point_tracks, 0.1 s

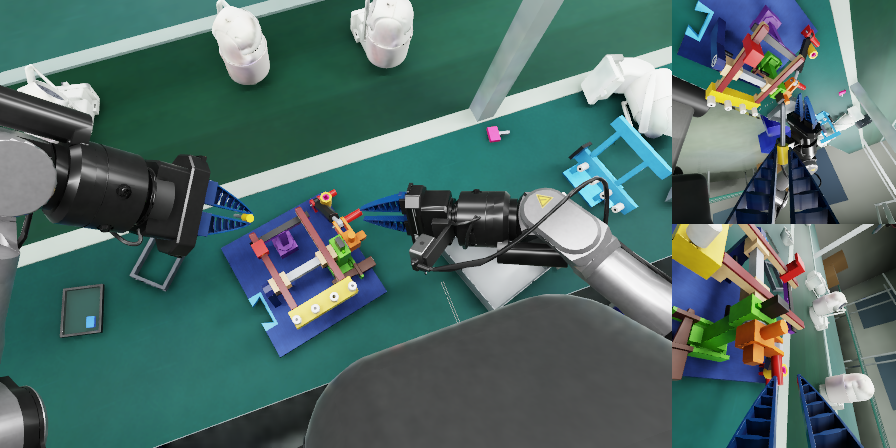R 58 -19 796, -91 -3 42, -28 -71 -65, 19. L -125 -9 615, 62 16 77, 19 -98 6, 10. Camera 878, 0 -33 -94
0: (438.5, 214.4, 0.746)
1: (372.0, 221.1, 0.809)
2: (366.9, 204.7, 0.783)
10: (161.6, 198.7, 0.523)
11: (245.4, 206.1, 0.615)
12: (241.0, 227.9, 0.614)

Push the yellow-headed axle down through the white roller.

0: (438.4, 214.4, 0.746)
1: (371.9, 221.0, 0.808)
2: (366.8, 204.7, 0.783)
10: (178.8, 215.8, 0.547)
11: (260.3, 223.7, 0.633)
12: (258.0, 238.0, 0.632)
